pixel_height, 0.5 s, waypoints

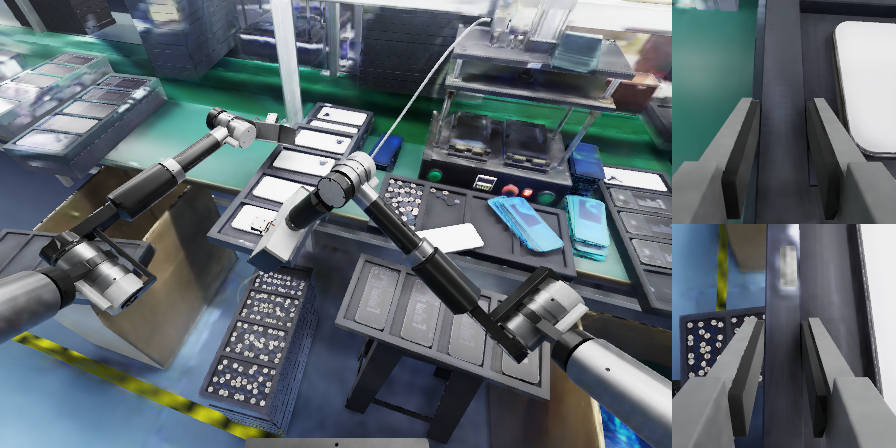R -162 555 405, -54 80 24, 35 -4 94, 15. L -154 555 804, 32 63 70, 93 -9 -35, 19. Base. Head 0 50. Camera 653, 0 76 65, 100 0 0

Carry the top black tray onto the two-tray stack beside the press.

R262250090500500500485 L285140090500500500481 B500500500 E500498
